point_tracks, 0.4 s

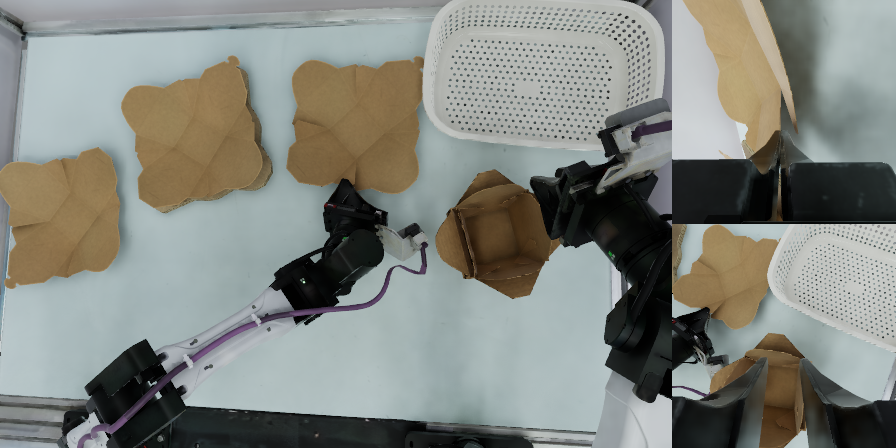R 244 -52 554, -29 -72 63, 94 -33 6, 27. L 21 -63 847, 31 -76 57, 7 62 78, 1. Camera 872, -13 -10 -99
0: (622.4, 259.4, 0.478)
1: (533.0, 184.7, 0.553)
2: (571.6, 171.2, 0.555)
10: (325.8, 241.6, 0.779)
11: (348.3, 191.1, 0.855)
12: (347.7, 183.1, 0.839)

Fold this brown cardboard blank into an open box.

0: (536.7, 173.6, 0.466)
1: (442.2, 127.5, 0.545)
2: (477.6, 105.5, 0.549)
10: (310.1, 238.0, 0.765)
11: (334.4, 188.1, 0.843)
12: (334.0, 179.9, 0.828)
